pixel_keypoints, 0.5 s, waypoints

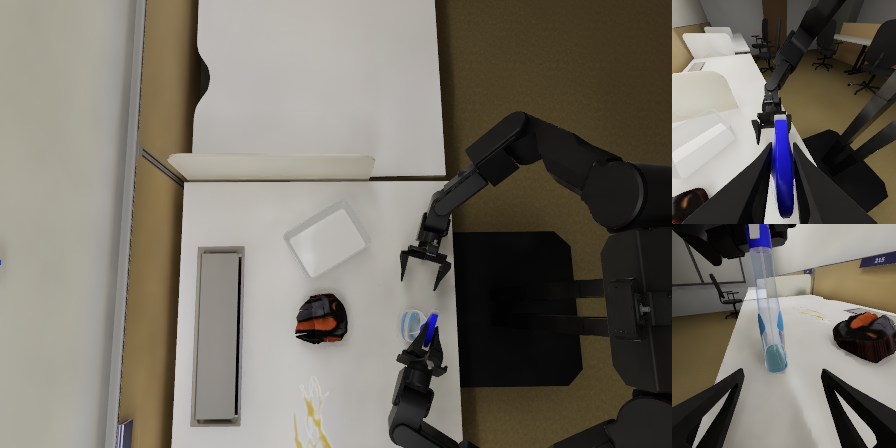R 226 158 1273, -28 96 -7, -96 -27 9, 88. L 218 243 1080, 34 -81 49, 93 35 -6, 23. Camera 1367, 1 -17 -98

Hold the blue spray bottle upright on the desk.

R591532503604603497563591493 L581732501598659502590655501
